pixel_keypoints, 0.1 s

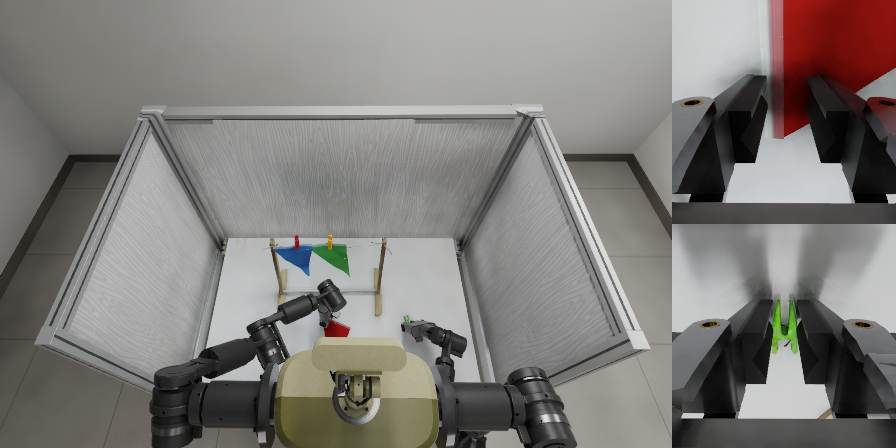R 306 418 1551, -7 16 98, -98 16 -10, 15. L -32 402 1571, 1 55 83, -41 76 -50, 25. Camera 1543, -1 -56 -83

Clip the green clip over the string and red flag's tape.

R581654500576648500570651500 L492627500491645504494639496
